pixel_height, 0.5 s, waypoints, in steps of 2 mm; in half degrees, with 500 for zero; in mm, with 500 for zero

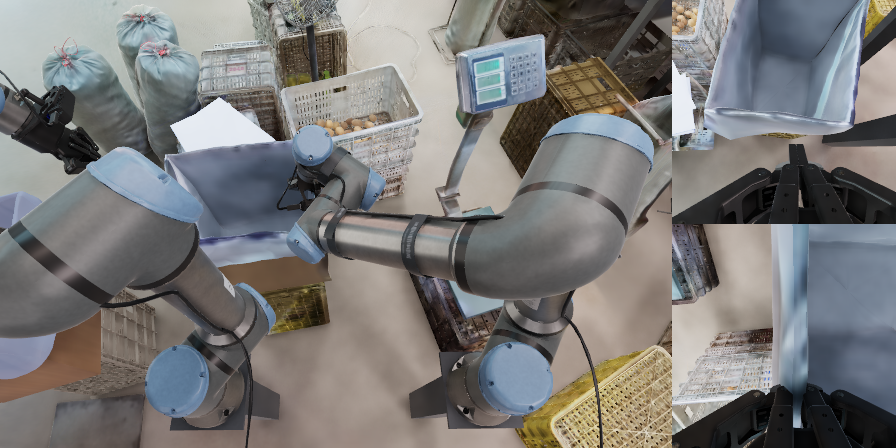R -74 856 562, -6 95 30, -98 0 -19, 5. L -509 680 504, 45 89 1, 30 -14 -94, 1. Camera 1733, -2 88 47, 100 2 0

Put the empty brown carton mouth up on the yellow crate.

R315190435500500500495 L108168527
